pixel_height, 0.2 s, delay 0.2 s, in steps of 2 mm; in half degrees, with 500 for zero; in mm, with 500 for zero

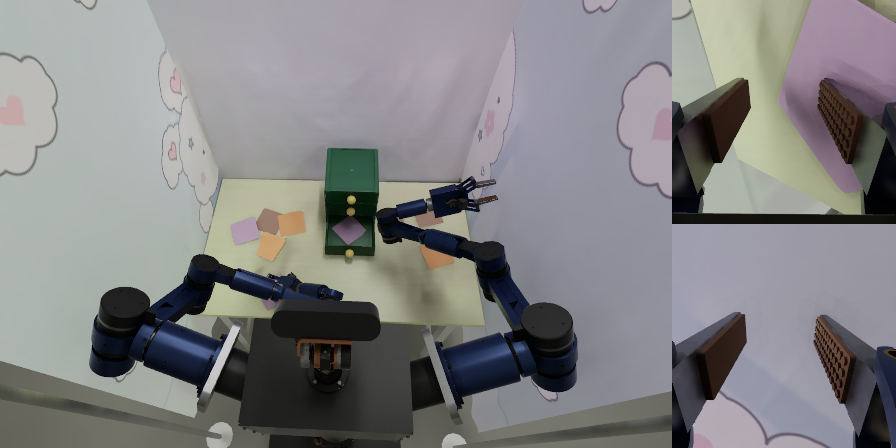R 457 939 694, 96 -27 9, 28 84 -46, 46. L -249 1248 521, -69 64 35, 57 77 -28, 45. Camera 1282, -1 85 52, 100 1 0

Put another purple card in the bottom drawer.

R492190171500500500499 L264290017500489500501
